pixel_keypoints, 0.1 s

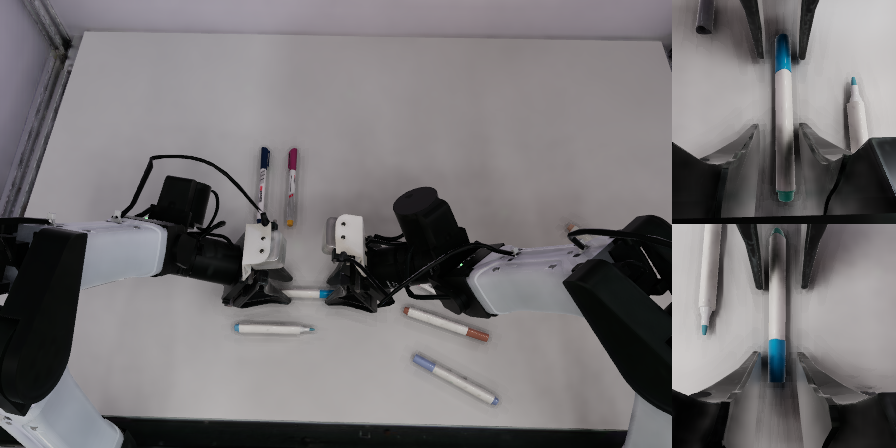R -3 93 805, -90 19 41, 3 -88 47, 25. L -76 90 811, 89 24 38, -3 88 -48, 25. Camera 780, 0 -46 -89

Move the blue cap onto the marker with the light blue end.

R574580511497620512497582510 L367571503446617502448578500
